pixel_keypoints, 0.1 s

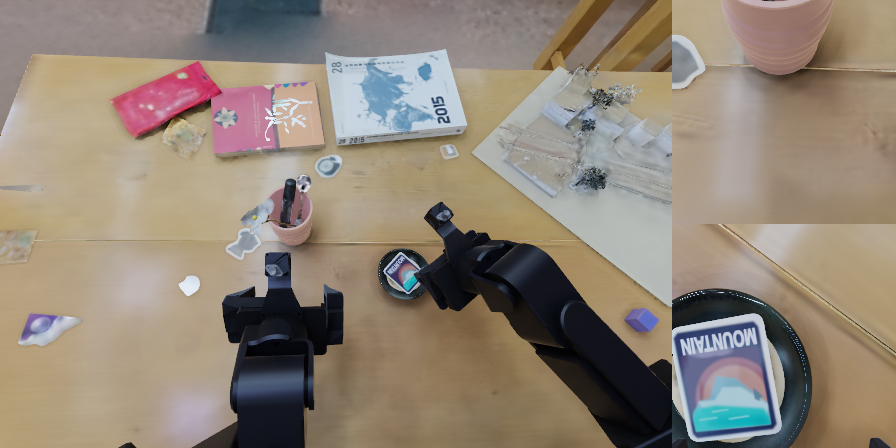R 160 67 549, -29 3 96, 79 -55 26, 63. L -67 99 481, -5 -33 94, 100 -2 5, 99. Camera 617, 3 -35 -94

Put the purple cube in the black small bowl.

R695599475613597486659565483 L445690500497602500409605500
